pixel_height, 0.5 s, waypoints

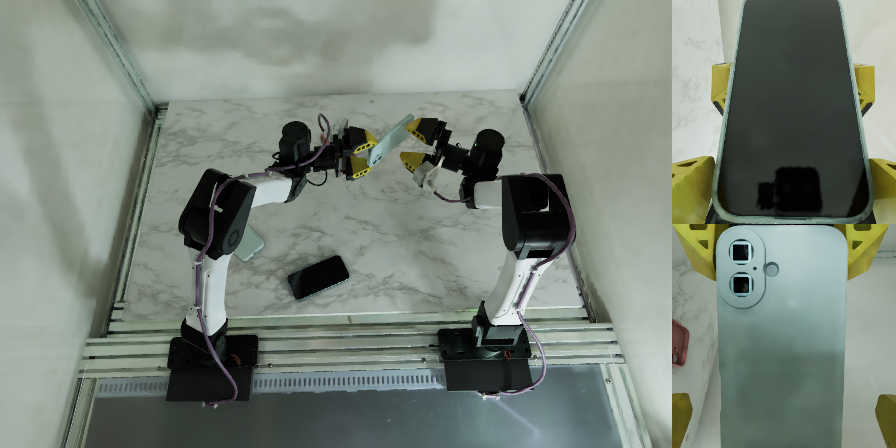R 151 783 615, -91 0 42, 1 -100 2, 93. L 66 783 585, 99 2 12, 1 -100 3, 75. Camera 985, -2 89 46, 100 2 0

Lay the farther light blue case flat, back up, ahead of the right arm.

R396139199500501500501 L372153202500500500489
